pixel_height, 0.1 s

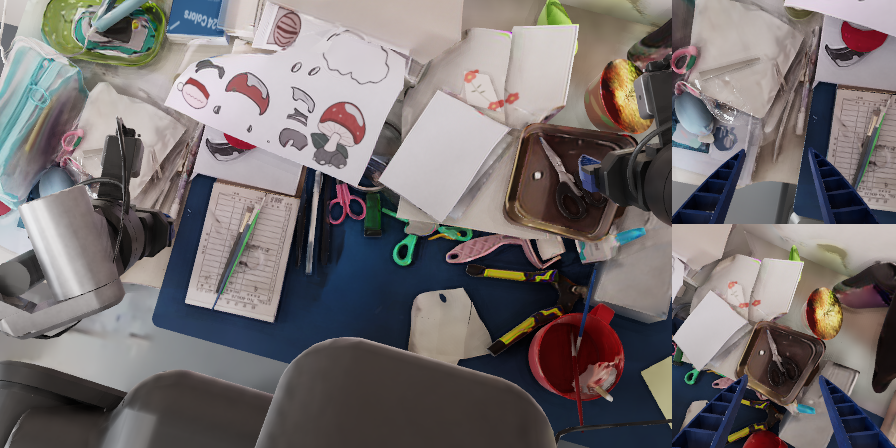R 324 923 242, -7 91 42, 99 0 17, 73. L -259 1059 197, -2 95 32, 100 4 -8, 62. Camera 1152, 0 98 18, 100 0 0

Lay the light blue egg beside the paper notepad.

R621158229500500500499 L084217091516481498499
